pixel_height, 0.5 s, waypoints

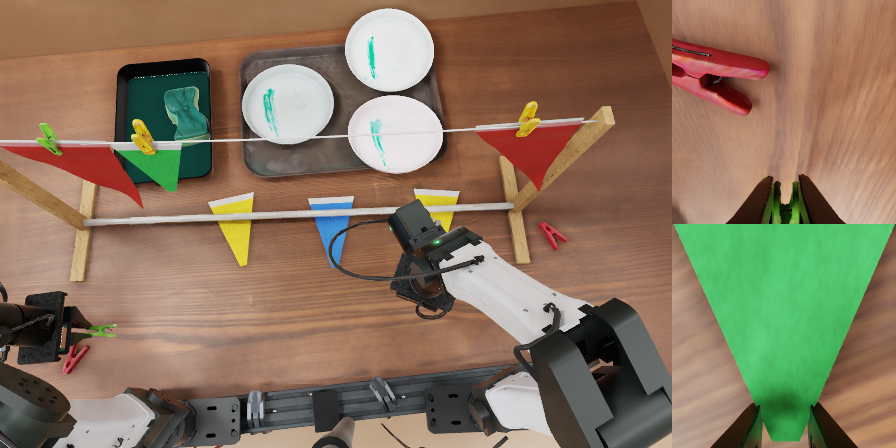R 144 832 153, -1 100 0, 93 1 -38, 21. L -416 797 80, 26 97 2, -7 0 100, 12. Camera 853, 0 95 32, 100 0 0

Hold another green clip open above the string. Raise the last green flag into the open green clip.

R417292026505499500490 L086329062503504500488
